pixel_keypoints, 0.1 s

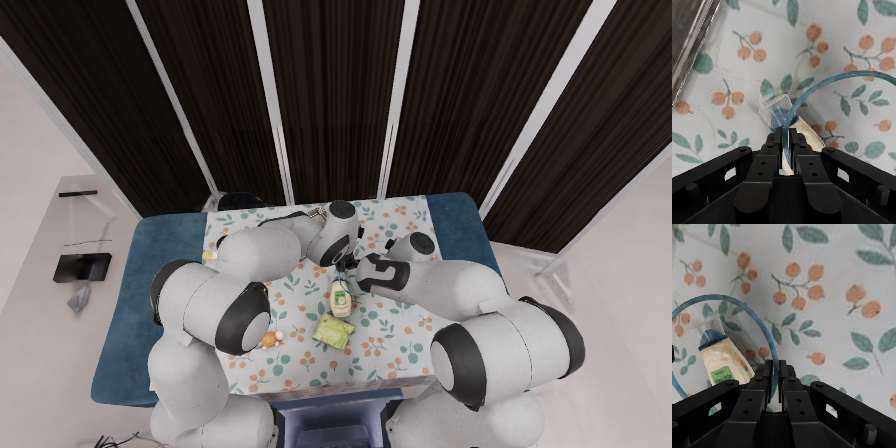R 133 193 1174, -25 45 86, 88 47 2, 6. L 16 145 1200, 0 56 83, 92 33 -22, 6. Camera 1201, -1 -56 -83

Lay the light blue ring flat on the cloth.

R554569500538586500543589500 L505538500513569496496559504
